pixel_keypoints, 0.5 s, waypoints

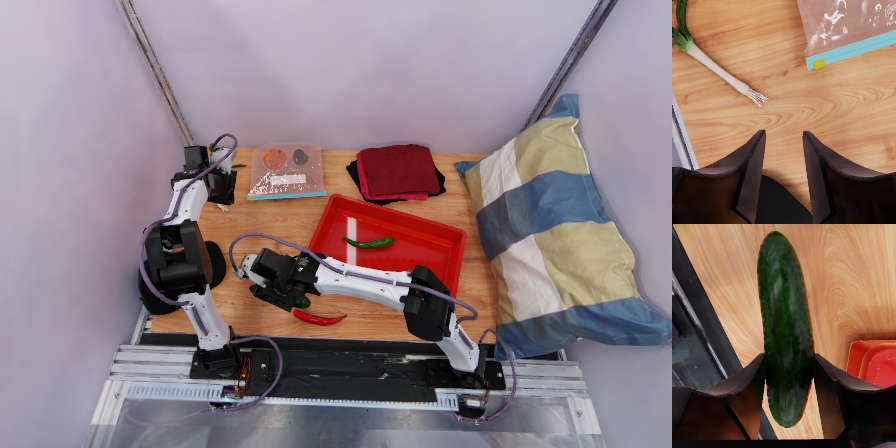R -136 188 936, -43 30 85, 32 -83 45, 42. L -335 -81 1081, 10 -8 99, 98 20 -9, 35. Camera 995, 1 -53 -85

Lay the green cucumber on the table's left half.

R448628524432642528435632509 L377470487412478478395465490
